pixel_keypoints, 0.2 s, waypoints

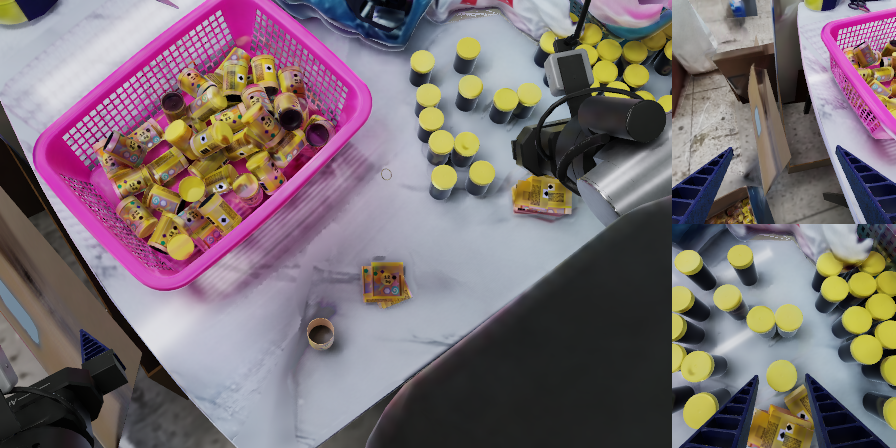R 255 -108 928, -12 -26 96, 98 -20 6, 48. L -312 142 776, -38 -47 80, 88 -45 15, 103. Camera 899, 0 -33 -94

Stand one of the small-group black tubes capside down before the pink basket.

R738403525674384522722370522 L210825500257662500149746500
